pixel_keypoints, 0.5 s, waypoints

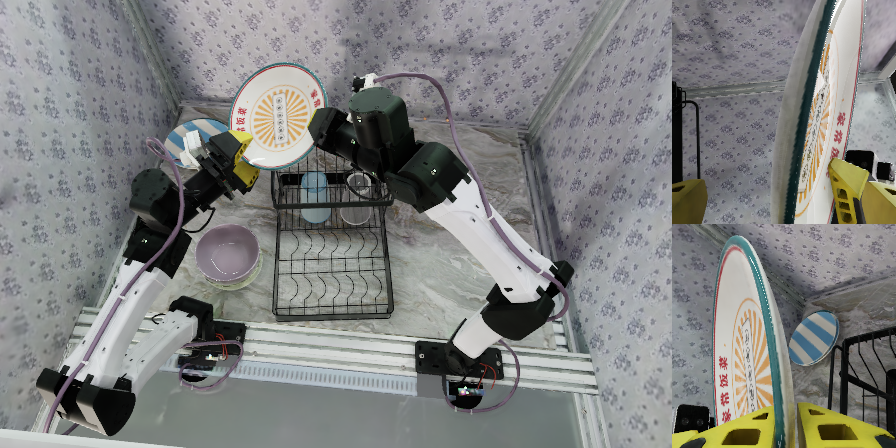R -28 -178 672, -57 -50 66, 68 16 71, 6. L -155 -135 711, 72 -66 23, -4 -37 -93, 66. Camera 947, 1 -49 -87

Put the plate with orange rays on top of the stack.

R526386500479345503488351497 L366454505415388549419397462
